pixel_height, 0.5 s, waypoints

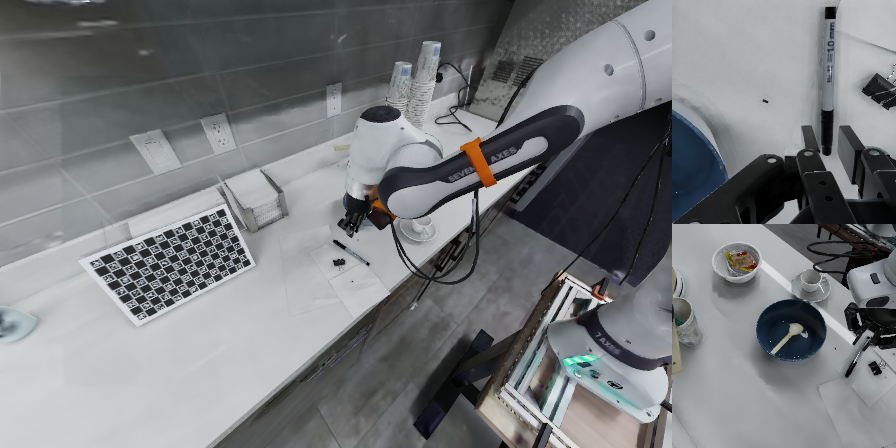R 56 510 436, -7 100 6, -65 0 -76, 21. Camera 601, 1 74 67, 100 -1 0

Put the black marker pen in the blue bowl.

R356233094500499500499
